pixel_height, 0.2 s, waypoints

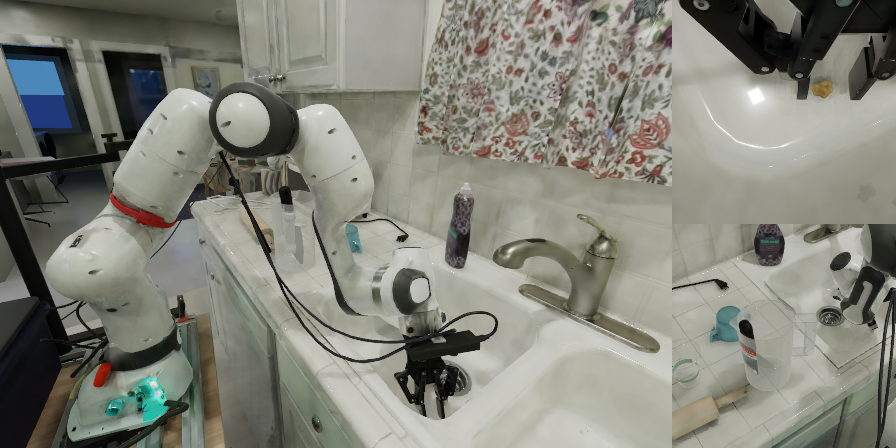R 201 612 449, 11 88 -46, 99 -4 17, 35. Camera 658, 0 38 93, 100 0 0

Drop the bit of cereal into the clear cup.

R432413048500500500499
